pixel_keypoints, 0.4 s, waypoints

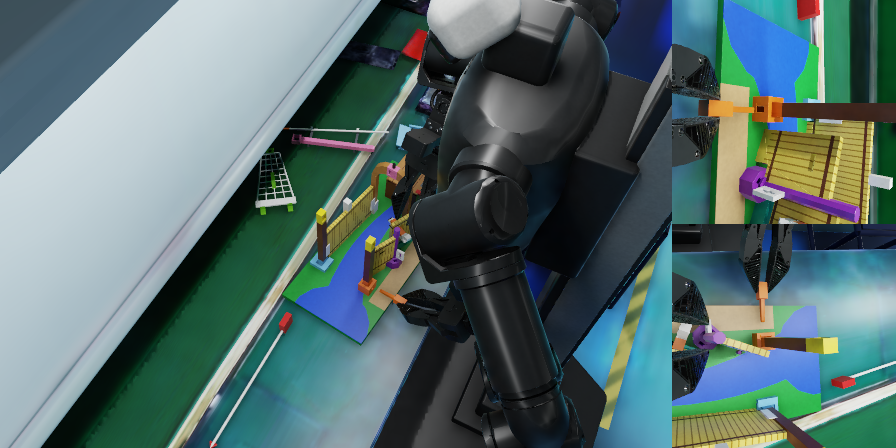R 139 -13 1343, -32 81 49, -79 -51 34, 20. L 141 164 1373, -71 -12 69, 56 -69 46, 14. Camera 1265, 0 -56 -83

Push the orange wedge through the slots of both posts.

R590415500575497501561484499 L611635504566610502561621506
